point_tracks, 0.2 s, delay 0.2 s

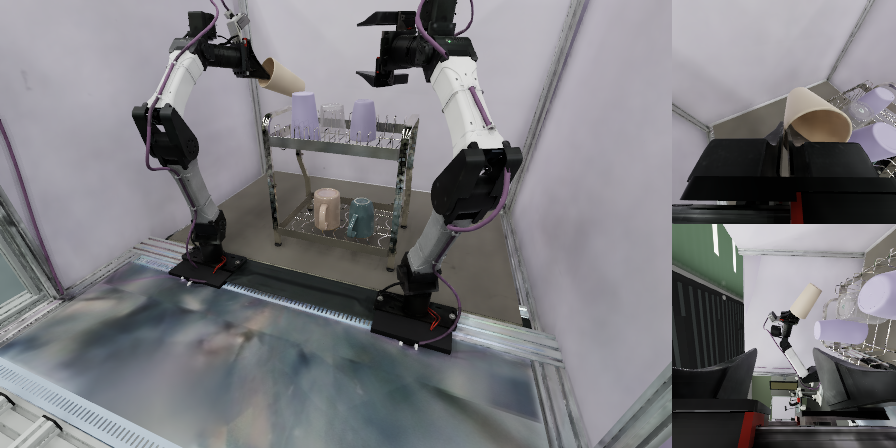R 65 -407 707, -51 -46 72, 1 84 54, 92. L -219 -464 939, 77 -22 60, 63 33 -70, 5. Camera 584, 0 -86 -51
0: (397.8, 52.0, 0.620)
1: (364.7, 20.7, 0.677)
2: (363.0, 76.0, 0.737)
10: (227.1, 71.0, 0.867)
11: (267.3, 74.1, 0.930)
12: (263.5, 74.3, 0.947)

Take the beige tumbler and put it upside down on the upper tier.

0: (396.7, 52.4, 0.627)
1: (364.7, 22.7, 0.687)
2: (362.6, 77.2, 0.745)
10: (234.3, 60.6, 0.826)
11: (276.0, 56.0, 0.872)
12: (273.2, 56.3, 0.887)
